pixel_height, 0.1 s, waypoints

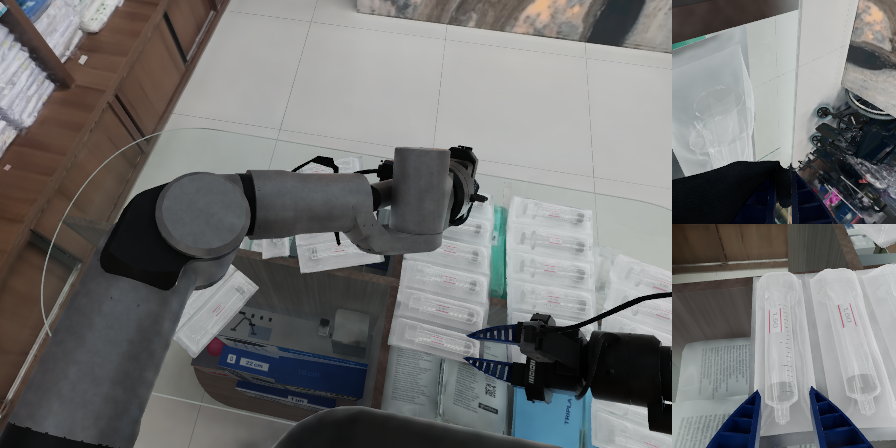R 215 717 113, -79 58 22, 27 0 96, 29. L 222 681 394, 44 72 53, 10 -63 77, 9. Camera 730, 0 91 41, 100 0 0

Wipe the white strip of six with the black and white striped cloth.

R475349013500500500471 L463173046504501499491
